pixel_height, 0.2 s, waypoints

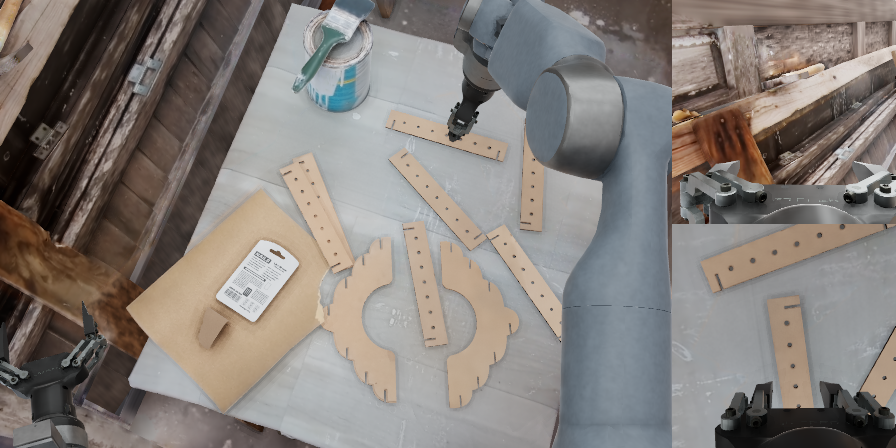R 195 1171 641, -8 100 5, -45 1 -89, 45. L -390 1075 308, -29 28 92, 96 3 29, 103. Camera 1215, 0 93 37, 100 0 0

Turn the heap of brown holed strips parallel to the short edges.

R476133055501528502506
